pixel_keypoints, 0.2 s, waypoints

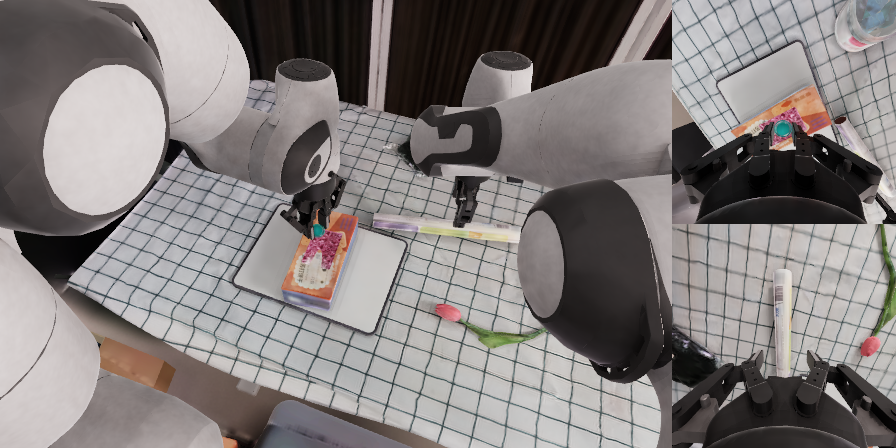R 242 -32 910, 1 61 80, -14 79 -60, 68. L -37 2 853, 1 61 79, 73 -54 42, 27. Camera 795, -1 -60 -80

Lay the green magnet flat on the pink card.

R636411500622449502622504498 L481444485488505481480514494
